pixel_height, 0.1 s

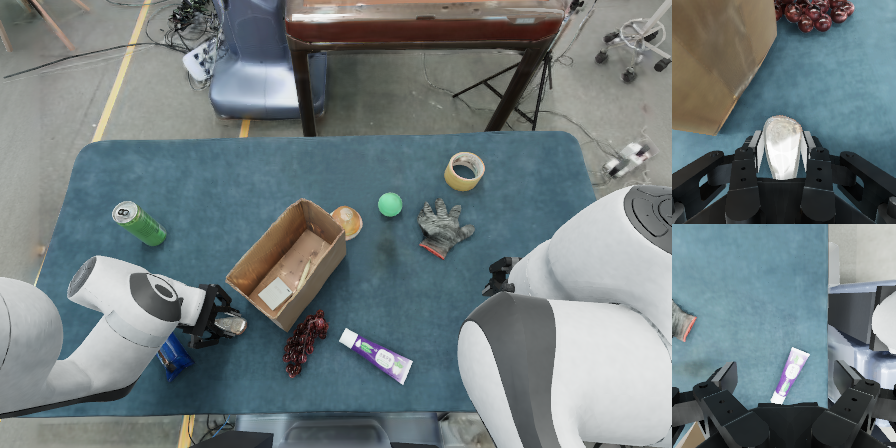R 225 549 80, -1 100 -6, -5 -6 -100, 85. L -252 820 122, 46 89 -9, -20 0 -98, 34. Camera 847, -2 91 41, 100 2 0

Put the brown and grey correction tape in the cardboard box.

L230323030500500500466
